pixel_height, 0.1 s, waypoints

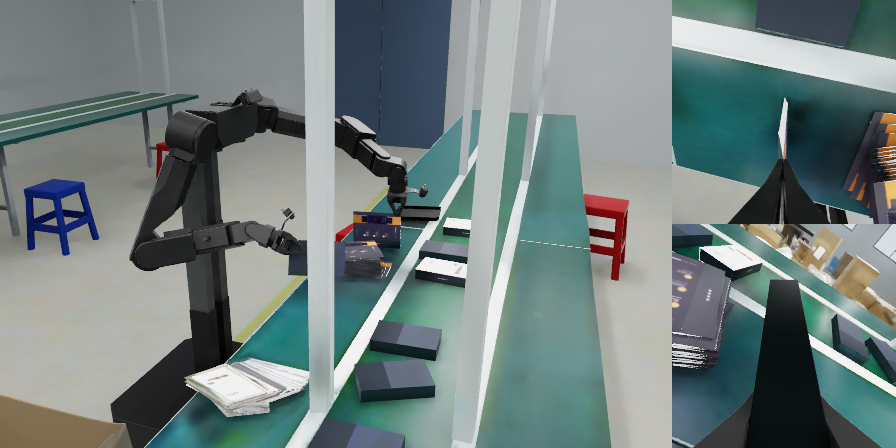R -98 700 1676, 93 32 -20, -4 -44 -90, 30. L 219 688 1997, 3 99 12, -18 13 -98, 1. Camera 832, 0 34 94, 100 0 0

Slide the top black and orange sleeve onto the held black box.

R304251132499501499470 L397215134500500501525
